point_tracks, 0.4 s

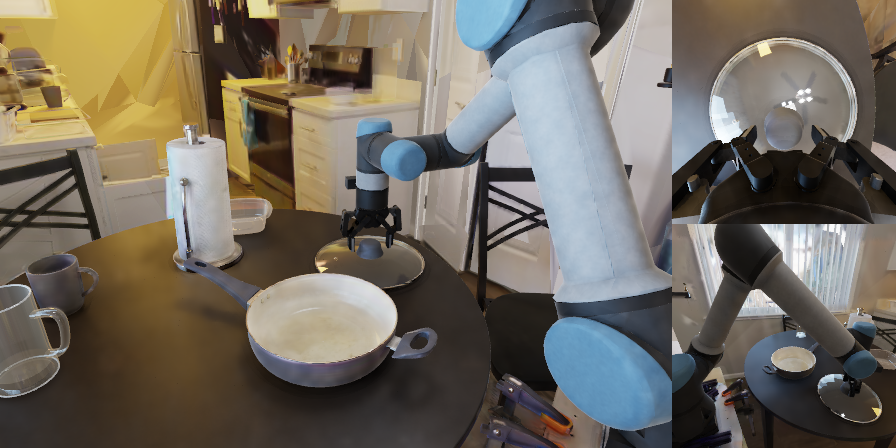R 83 54 1045, 0 91 41, 98 -9 19, 83. Camera 528, -1 -91 -41
0: (371.9, 199.9, 0.996)
1: (349.7, 248.4, 1.035)
2: (390.6, 244.1, 1.055)

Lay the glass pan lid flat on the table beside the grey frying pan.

0: (372.6, 177.5, 0.974)
1: (349.6, 228.0, 1.013)
2: (392.1, 223.9, 1.033)
